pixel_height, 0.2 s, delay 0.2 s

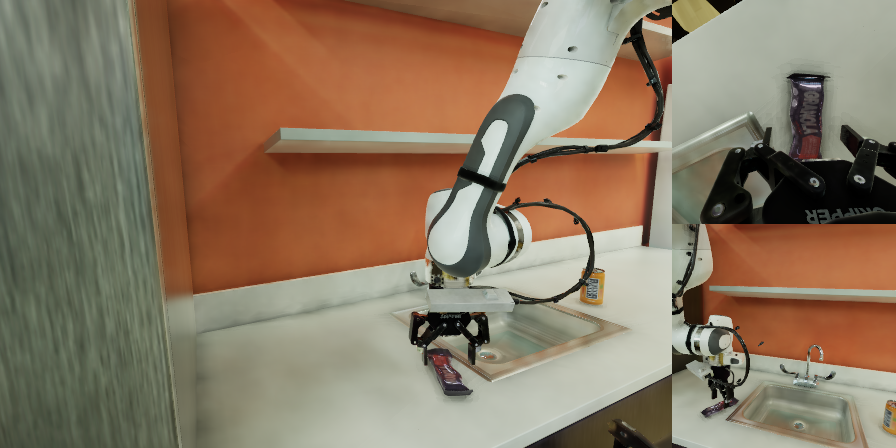R 211 372 606, 0 100 -2, -100 1 2, 84. Camera 398, 0 14 99, 100 3 0

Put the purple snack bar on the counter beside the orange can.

R447369014502501500500
